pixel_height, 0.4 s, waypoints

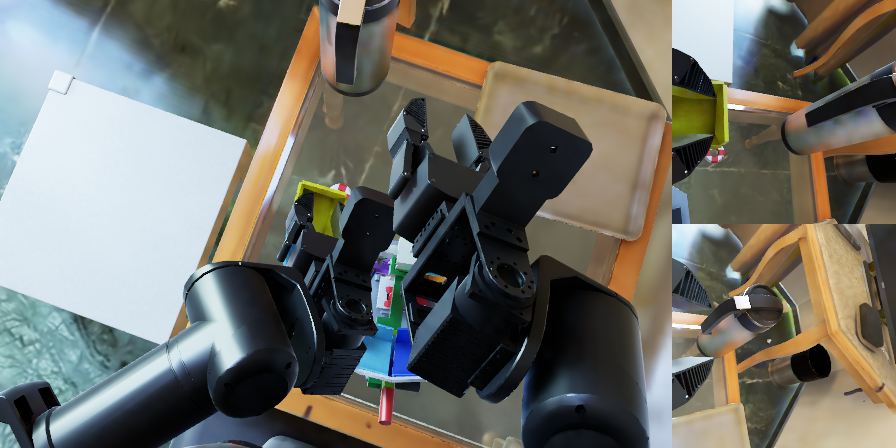R 92 624 211, 0 61 79, 91 32 -25, 40. L -16 854 180, -6 73 68, 92 31 -25, 31. Camera 1086, 0 98 19, 100 0 0

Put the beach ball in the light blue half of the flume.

R439123462500500500501 L324222276500500500501
